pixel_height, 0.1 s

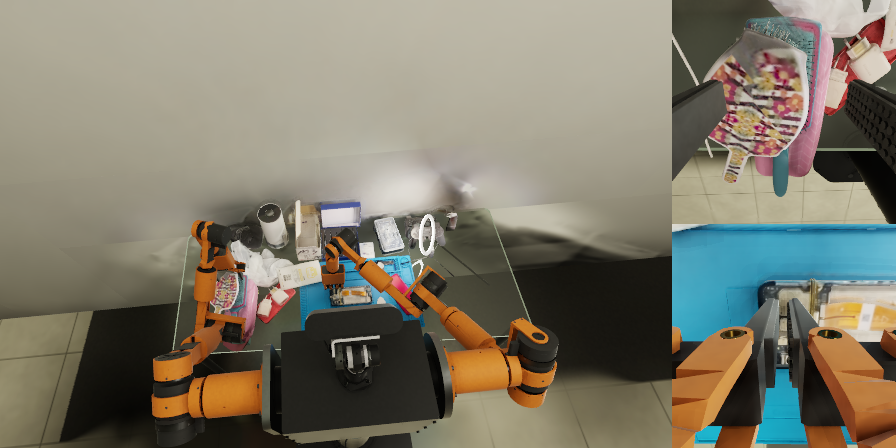R -46 1406 590, -1 100 0, 100 1 8, 5. L -405 1234 570, 2 100 -1, 100 -2 7, 73. Camera 1440, -2 84 54, 100 3 0

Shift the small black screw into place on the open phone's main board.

R333290033500500500502 L231278206
